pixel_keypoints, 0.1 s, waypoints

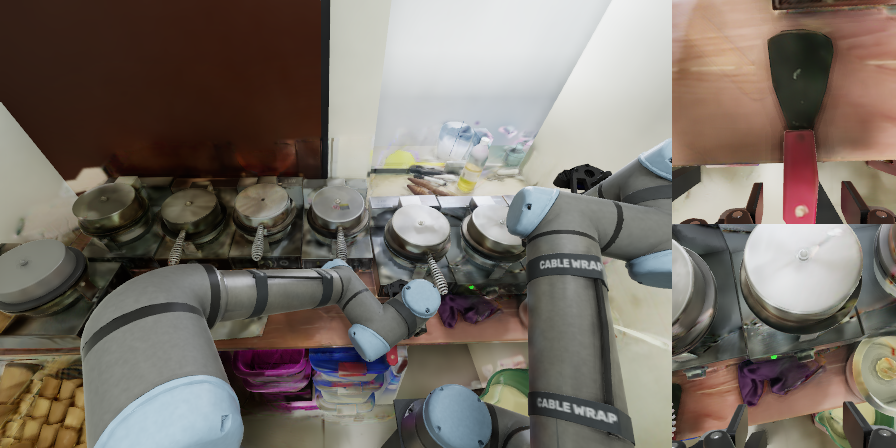R 468 46 657, 3 42 91, 99 11 -9, 68. L 166 321 828, -2 57 82, 100 1 1, 56. Camera 895, 2 -70 -71

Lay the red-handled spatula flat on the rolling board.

R741497500683527500723534500 L566649505568667504545667504
